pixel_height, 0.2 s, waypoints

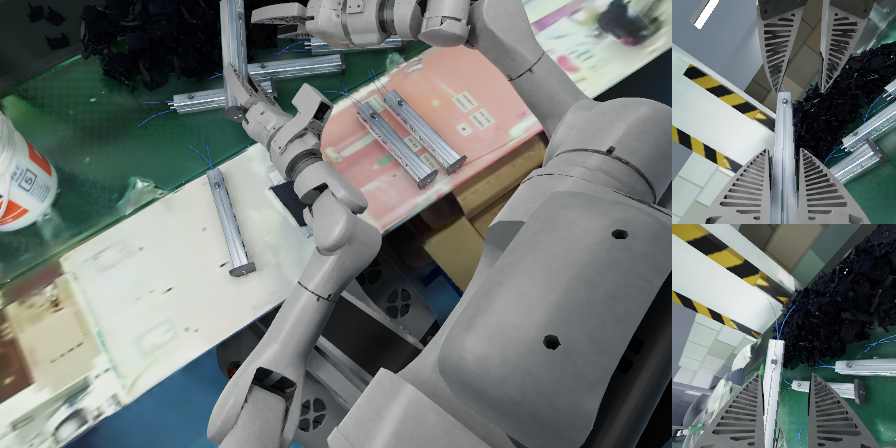R -118 594 625, -83 43 36, 54 78 32, 61. L -176 629 536, -53 11 84, 54 81 23, 37. Base. Camera 834, 0 93 36, 100 0 0

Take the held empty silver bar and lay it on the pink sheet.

R266024249496506505501 L241072208500500500463 B500500500
